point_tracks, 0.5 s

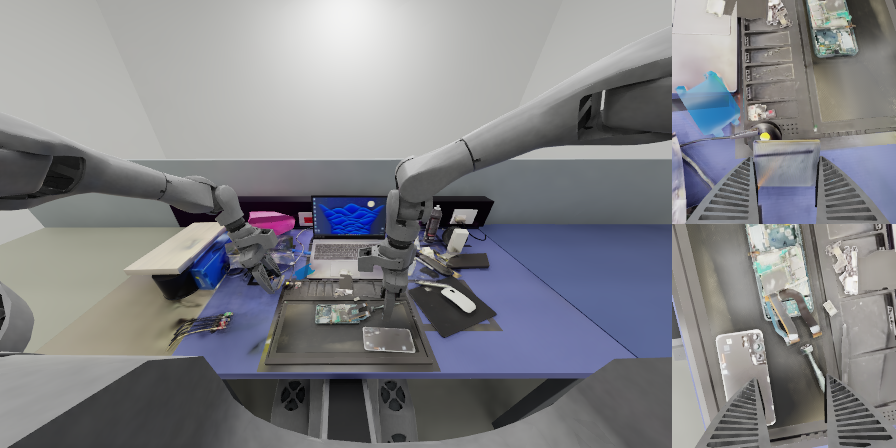R 149 251 576, -1 86 51, 14 -50 85, 70. L -223 214 684, 34 85 41, -9 46 -88, 65. Base. Camera 573, 0 -86 -51
0: (390.8, 277.7, 0.515)
1: (385.9, 319.4, 0.538)
2: (383.7, 293.8, 0.614)
10: (257.7, 257.2, 0.635)
11: (270.0, 291.9, 0.646)
12: (278.9, 274.5, 0.721)
base: (0.000, 0.000, 0.000)

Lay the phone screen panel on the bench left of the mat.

0: (386.9, 271.3, 0.536)
1: (381.9, 304.2, 0.580)
2: (381.2, 294.9, 0.611)
10: (257.2, 263.2, 0.593)
11: (262.7, 299.5, 0.615)
12: (268.2, 282.7, 0.681)
